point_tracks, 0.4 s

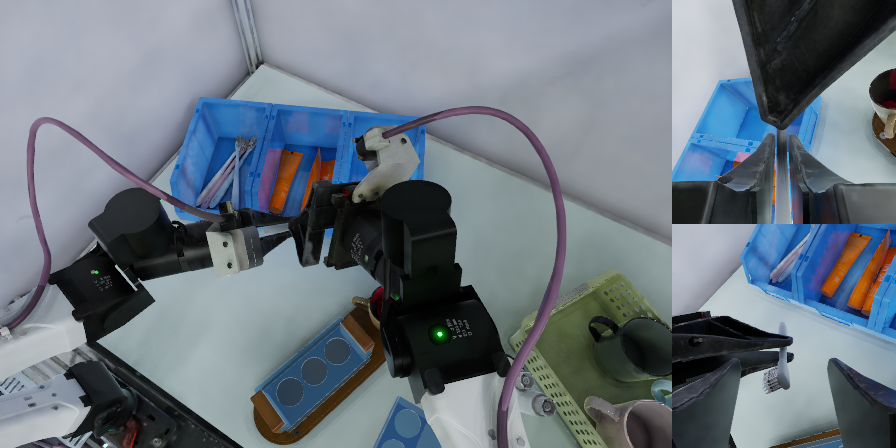R -21 -6 539, -52 -51 68, 83 -14 53, 62. L -53 2 577, 96 -20 19, 20 98 2, 8. Camera 770, -2 -45 -89
0: (375.0, 275.7, 0.457)
1: (290.0, 223.4, 0.517)
2: (345.9, 214.7, 0.561)
10: (205.0, 243.8, 0.555)
11: (298.3, 235.7, 0.578)
12: (294.1, 215.1, 0.577)

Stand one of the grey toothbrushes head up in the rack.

0: (375.5, 276.6, 0.458)
1: (290.2, 225.0, 0.518)
2: (346.1, 216.2, 0.562)
10: (205.0, 243.6, 0.555)
11: (297.5, 232.4, 0.579)
12: (294.5, 217.8, 0.579)
